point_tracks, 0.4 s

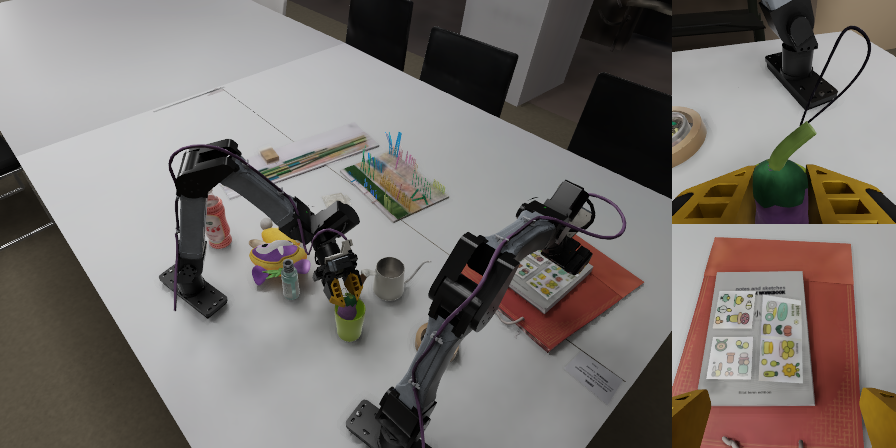R 504 59 1045, 52 27 81, 60 55 -58, 83. L 29 168 1026, 38 83 -40, -91 27 -30, 23. Camera 956, 0 -73 -69
0: (549.9, 237.0, 0.948)
1: (538.2, 237.3, 1.075)
2: (578.3, 263.8, 1.015)
10: (328.6, 253.4, 1.075)
11: (340.1, 302.6, 1.020)
12: (357.5, 296.3, 1.033)

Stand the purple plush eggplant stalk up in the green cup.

0: (549.9, 237.0, 0.948)
1: (538.3, 237.3, 1.075)
2: (578.3, 263.7, 1.015)
10: (329.6, 257.9, 1.083)
11: (344.4, 306.0, 1.031)
12: (357.1, 301.1, 1.042)
